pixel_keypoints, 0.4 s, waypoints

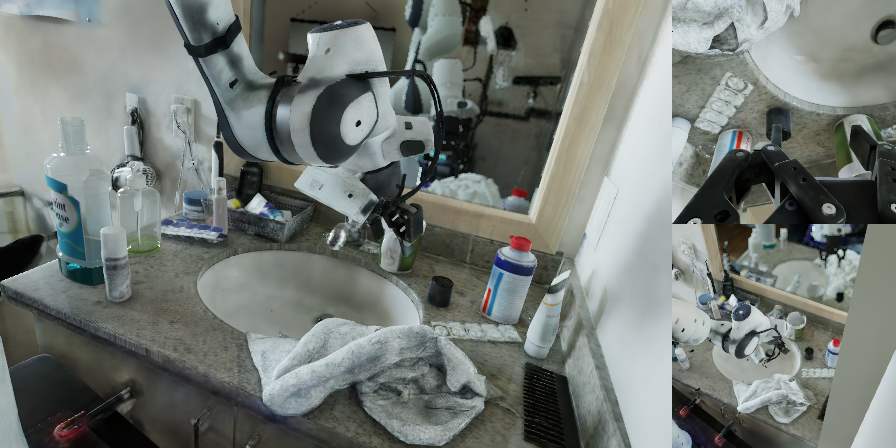R 93 30 681, 26 75 60, -62 -34 71, 62. Camera 400, 11 -92 -37

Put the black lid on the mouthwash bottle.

R585476548612570552576542542
